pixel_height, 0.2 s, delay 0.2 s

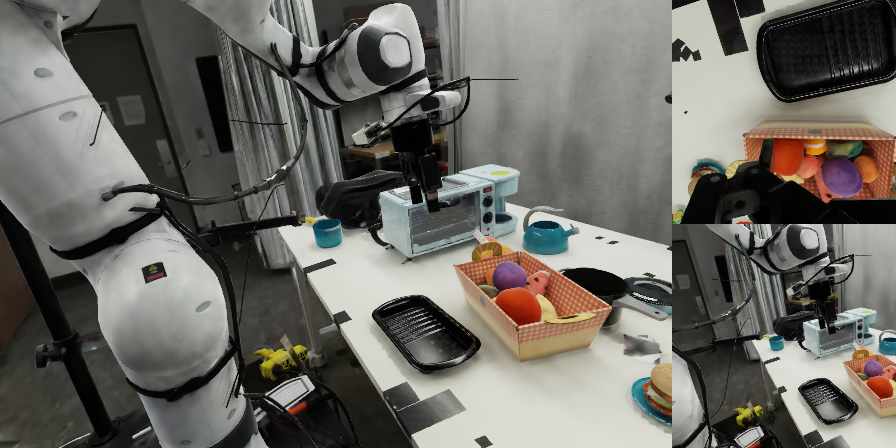R 136 219 633, 7 99 -9, -10 10 99, 87. Camera 521, -6 33 94, 99 17 0

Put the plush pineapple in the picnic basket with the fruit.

R465204262516559494500
